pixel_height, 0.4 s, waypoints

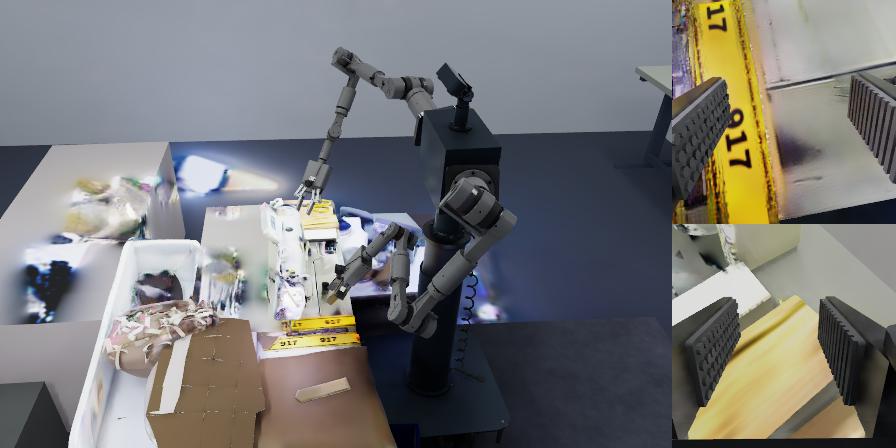R -129 1274 1960, -35 70 -62, -87 0 50, 41. L -17 1283 1467, -57 82 3, 7 1 100, 59. Camera 1365, 0 56 83, 100 0 0

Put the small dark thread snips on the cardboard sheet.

R324226082501472500501 L336314103502480451502
